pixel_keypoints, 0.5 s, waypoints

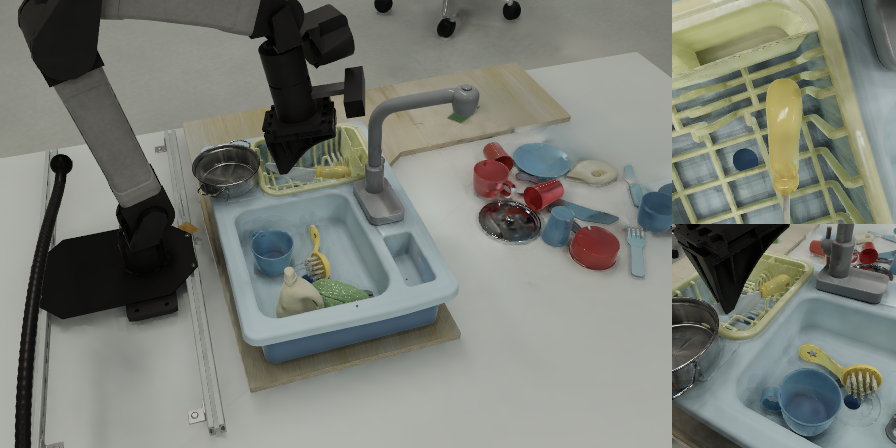R -81 -87 964, 19 73 66, -3 67 -74, 2. Camera 701, 0 -73 -68

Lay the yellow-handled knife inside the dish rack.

R427335519449426517449437520
